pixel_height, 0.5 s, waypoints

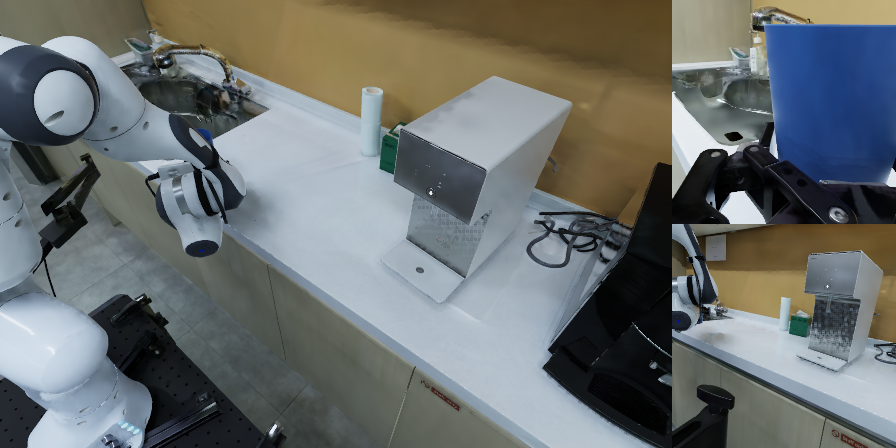R -366 623 872, -24 1 97, 97 -1 24, 76. Camera 751, 0 71 70, 100 0 0

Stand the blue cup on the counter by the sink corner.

R181148105500499502501
